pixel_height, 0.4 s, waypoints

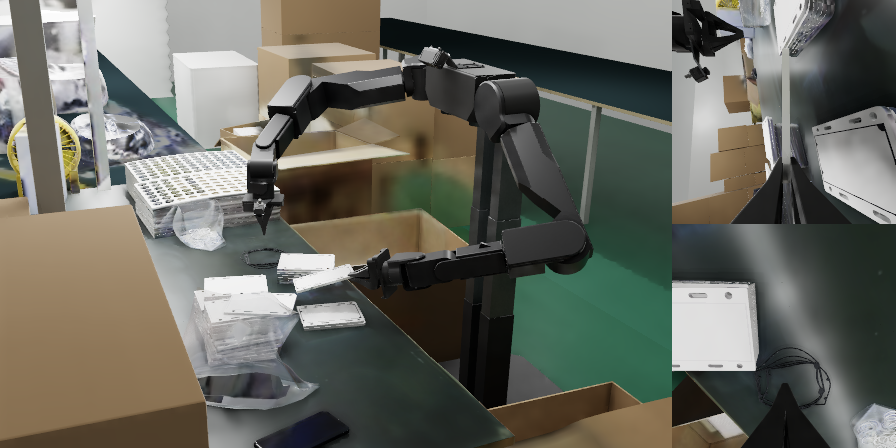R -187 715 1909, 0 100 -1, -100 0 3, 0. L 40 739 1669, -86 27 44, 24 96 -12, 5. Camera 836, 0 34 94, 100 0 0

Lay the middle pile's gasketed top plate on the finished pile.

R264230121 L358285095498494497497
